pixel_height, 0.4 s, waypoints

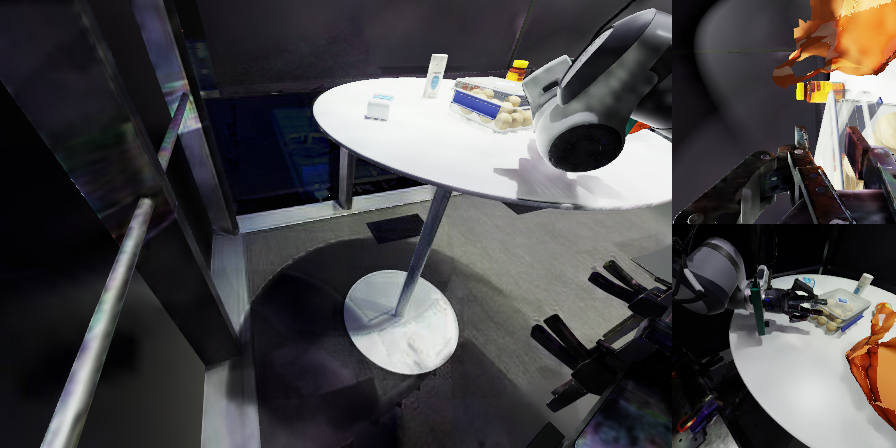R 470 125 624, 45 -1 90, 2 100 1, 33. Camera 226, 3 64 77, 100 -4 0

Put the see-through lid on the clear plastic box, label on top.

R569087118504499500500
